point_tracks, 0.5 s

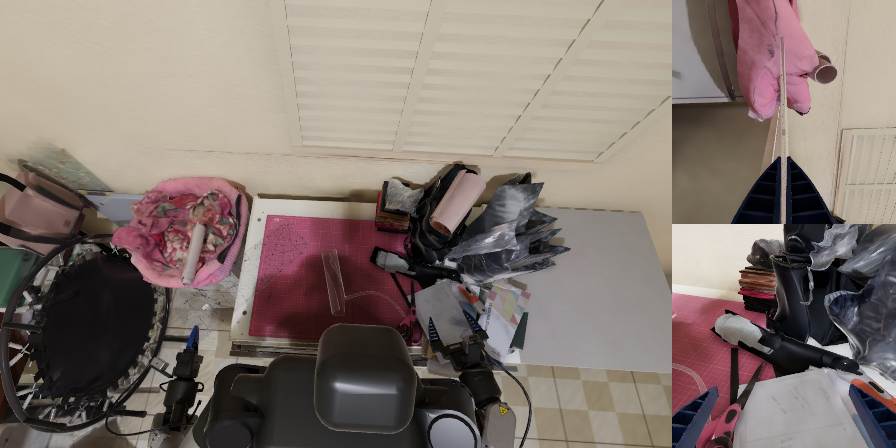R 343 288 1028, -20 -74 64, 98 -20 7, 102. L -461 350 1113, 7 -90 43, 2 -43 -90, 3. Camera 1173, 1 -42 -91
0: (465.9, 357.1, 0.951)
1: (429.2, 322.5, 1.024)
2: (467.2, 313.7, 1.033)
10: (187.5, 369.2, 1.062)
11: (195.5, 329.3, 1.103)
12: (197.9, 330.3, 1.123)

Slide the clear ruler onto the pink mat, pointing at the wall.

10: (213.1, 381.7, 1.037)
11: (211.8, 341.0, 1.080)
12: (213.8, 341.8, 1.098)
